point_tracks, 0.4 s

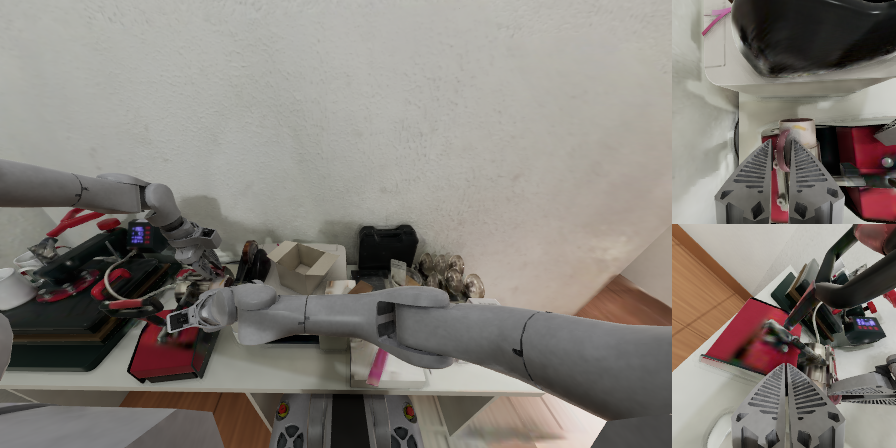R -416 273 613, -68 36 64, -29 -93 22, 0. L -439 173 741, 8 71 70, 0 70 -71, 32. Base. Camera 703, -1 -84 -54
0: (209.5, 311.1, 0.536)
1: (198.7, 317.9, 0.611)
2: (197.8, 311.0, 0.615)
10: (197.4, 251.0, 0.658)
11: (212.5, 277.7, 0.723)
12: (218.6, 265.4, 0.760)
base: (0.000, 0.000, 0.000)

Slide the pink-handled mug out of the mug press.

0: (209.5, 310.9, 0.537)
1: (198.6, 318.0, 0.611)
2: (197.6, 310.5, 0.616)
10: (198.0, 251.2, 0.659)
11: (213.8, 276.6, 0.728)
12: (218.7, 266.8, 0.757)
